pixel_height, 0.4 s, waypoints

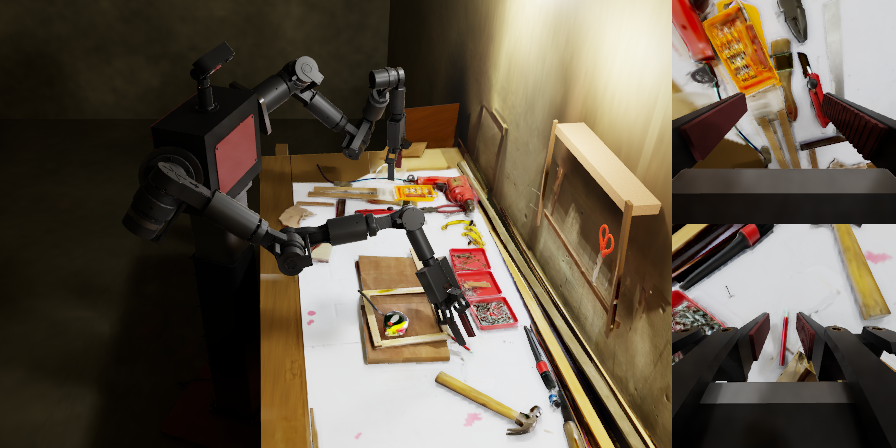R 347 1226 1260, 44 78 -43, -70 0 -71, 34. L 207 1145 1986, 1 100 -3, -34 -2 -94, 86. Camera 1265, 0 56 83, 100 0 0

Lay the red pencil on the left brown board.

R466343021500500500502
